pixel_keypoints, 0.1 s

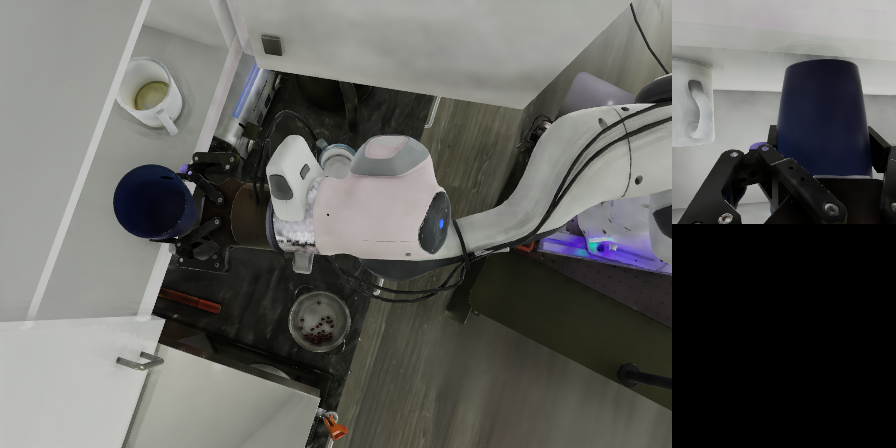R -213 -20 870, -93 -8 35, -13 99 -11, 74. Camera 1462, 1 -12 -99

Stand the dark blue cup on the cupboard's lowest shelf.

R382489496299446492292511496
